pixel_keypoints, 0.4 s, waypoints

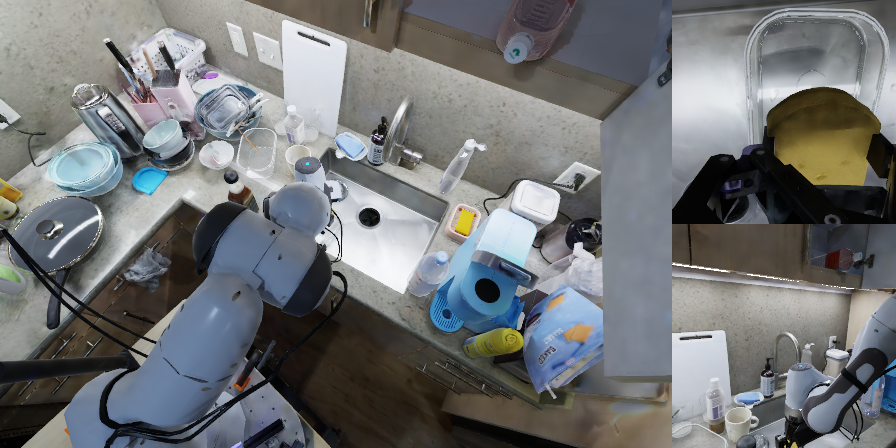R -67 -14 1144, 3 41 91, -82 -51 26, 67. Camera 971, 1 -45 -89

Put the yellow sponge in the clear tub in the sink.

R480476526487503528478493519
